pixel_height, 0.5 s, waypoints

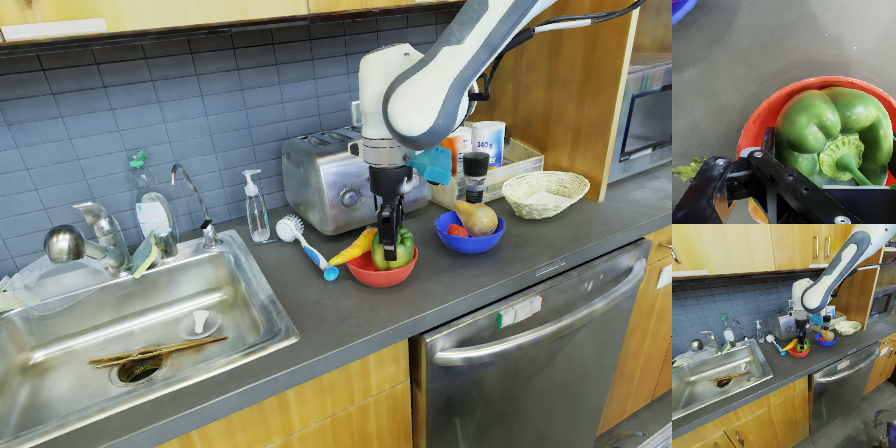R 70 366 659, -1 100 0, -27 0 -96, 75. Camera 423, -5 42 91, 99 11 0

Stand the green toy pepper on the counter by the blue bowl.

R394222110500512499460
